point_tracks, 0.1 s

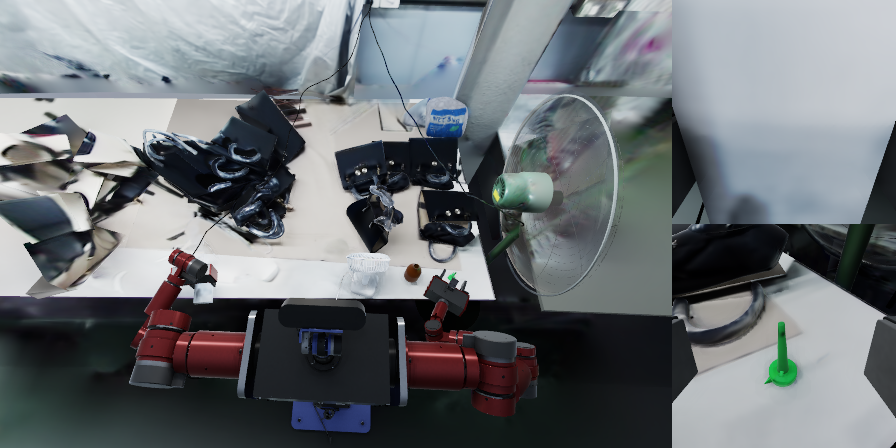R 465 218 1394, 49 -48 73, 84 47 -26, 77. L -538 243 1434, 0 47 88, 99 -9 5, 70. Camera 1424, 0 -46 -89
0: (445.4, 298.3, 1.306)
1: (442.1, 272.8, 1.406)
2: (464.9, 285.5, 1.381)
10: (193.2, 273.4, 1.329)
11: (215.1, 282.5, 1.436)
12: (192.6, 284.8, 1.432)

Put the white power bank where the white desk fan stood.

0: (445.3, 298.3, 1.307)
1: (442.0, 272.8, 1.407)
2: (464.9, 285.5, 1.381)
10: (200.0, 270.0, 1.311)
11: (216.5, 279.9, 1.418)
12: (204.3, 281.1, 1.416)
